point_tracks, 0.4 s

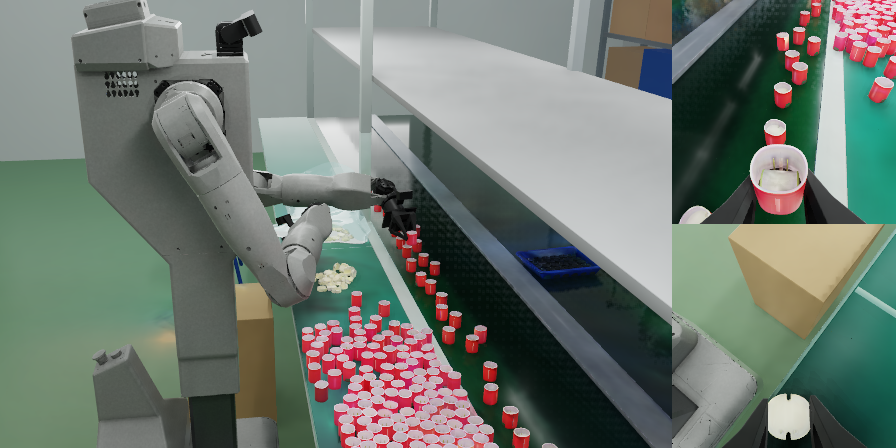R -146 107 2212, -43 60 67, 70 -25 67, 25. L 219 37 2095, 32 65 -68, -94 12 -32, 29. Camera 876, 0 -94 -34
0: (304.6, 235.5, 2.131)
1: (283.8, 260.3, 2.197)
2: (294.5, 256.3, 2.227)
10: (395.0, 210.4, 2.177)
11: (402.9, 237.6, 2.087)
12: (417.8, 235.5, 2.103)

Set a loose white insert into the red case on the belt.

0: (306.5, 229.5, 2.118)
1: (285.9, 254.5, 2.185)
2: (295.8, 250.9, 2.213)
10: (395.0, 210.4, 2.177)
11: (404.7, 237.4, 2.089)
12: (416.2, 235.7, 2.101)
